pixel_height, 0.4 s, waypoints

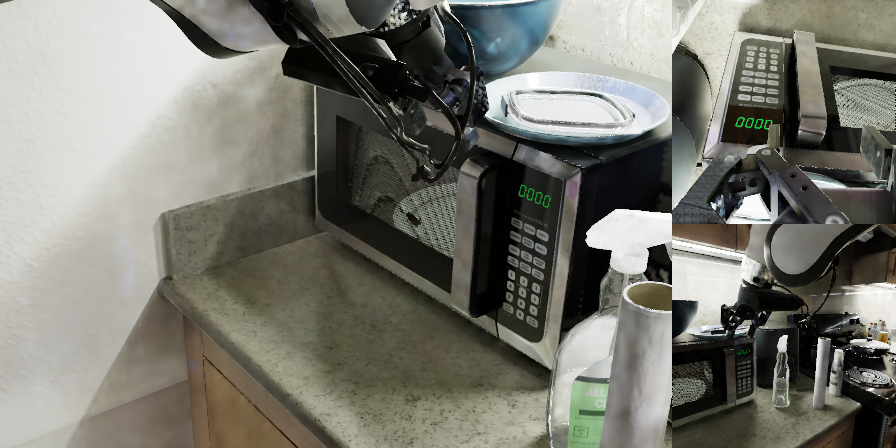R 110 317 857, 37 86 36, -70 0 71, 62. Camera 628, 0 44 90, 100 0 0

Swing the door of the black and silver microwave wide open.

R454129307506499495499
